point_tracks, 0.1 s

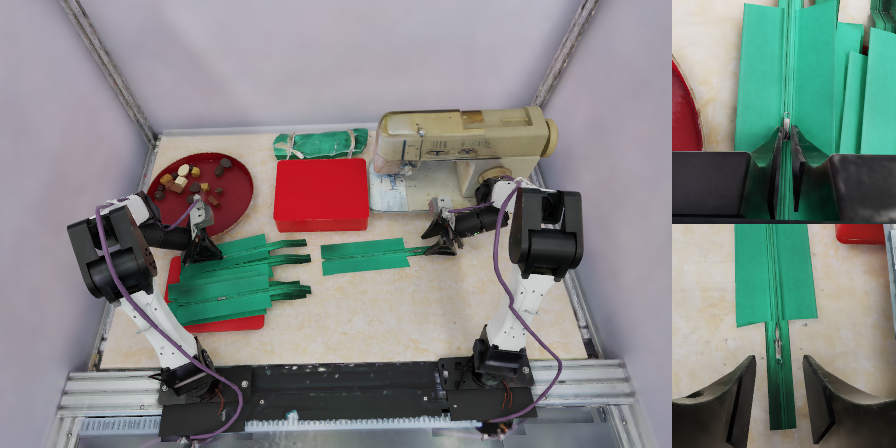R 229 50 1029, -87 29 40, -4 -85 52, 41. L -296 74 1025, 84 16 53, 27 71 -65, 8. Camera 954, -2 -51 -86
0: (474.5, 230.5, 0.981)
1: (428.6, 254.5, 1.013)
2: (424.9, 233.3, 1.045)
10: (168.3, 247.4, 0.962)
11: (218.9, 257.7, 1.016)
12: (218.0, 249.3, 1.034)

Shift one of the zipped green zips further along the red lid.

0: (474.6, 230.5, 0.981)
1: (428.7, 254.8, 1.012)
2: (424.9, 233.1, 1.045)
10: (165.3, 243.7, 0.947)
11: (216.5, 253.3, 1.005)
12: (215.8, 247.3, 1.018)
